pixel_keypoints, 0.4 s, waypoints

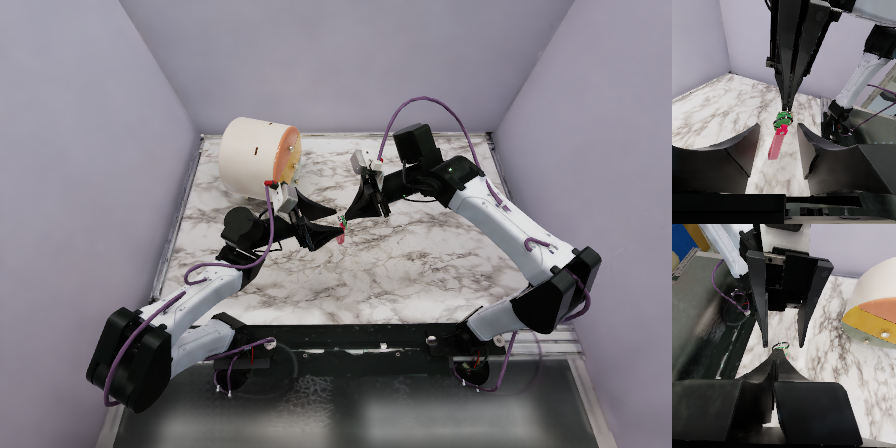R 29 -23 653, -92 35 18, -22 -84 50, 2. L -8 -9 675, 95 -32 1, 26 73 -63, 56. Camera 852, 0 -49 -87

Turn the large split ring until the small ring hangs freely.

R564456501513490501512482497 L448518513498509490496486507
